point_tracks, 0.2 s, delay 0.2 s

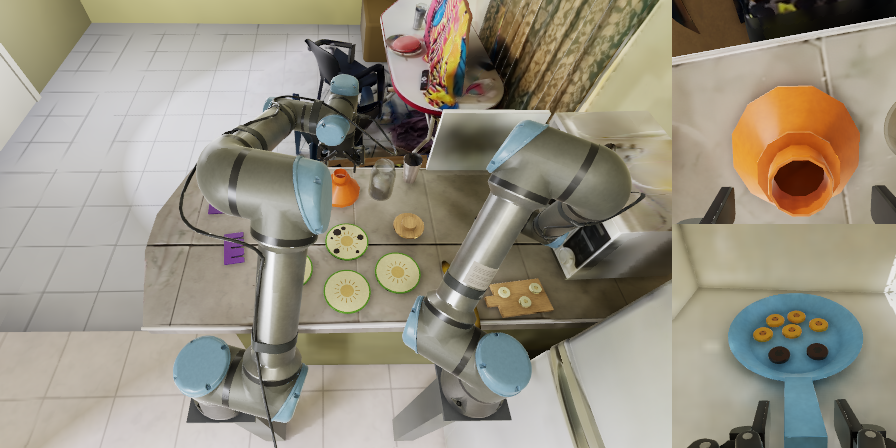R 732 -76 1186, 83 20 52, 16 81 -56, 46. L 15 -179 1200, -1 57 82, 99 13 -8, 87. Camera 997, 1 -57 -82
0: (542.6, 191.1, 1.124)
1: (557.2, 192.6, 1.205)
2: (567.5, 208.5, 1.168)
10: (341.5, 141.6, 1.101)
11: (356.9, 171.4, 1.195)
12: (324.5, 167.4, 1.204)

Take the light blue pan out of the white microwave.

0: (542.4, 191.1, 1.124)
1: (560.2, 197.2, 1.194)
2: (564.3, 203.5, 1.179)
10: (341.5, 141.7, 1.101)
11: (356.9, 171.4, 1.195)
12: (324.4, 167.4, 1.204)
